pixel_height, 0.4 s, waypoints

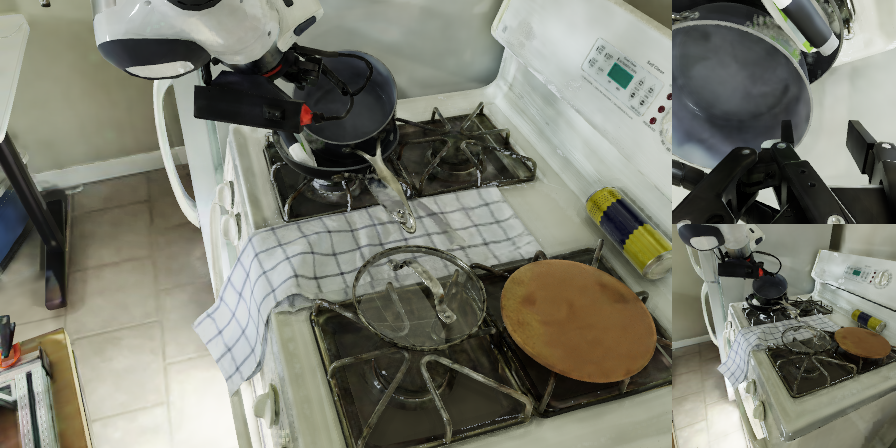R -74 415 750, 15 71 69, -97 -3 24, 45. Camera 603, 0 69 73, 100 0 0

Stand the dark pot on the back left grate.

R297094134500500500499
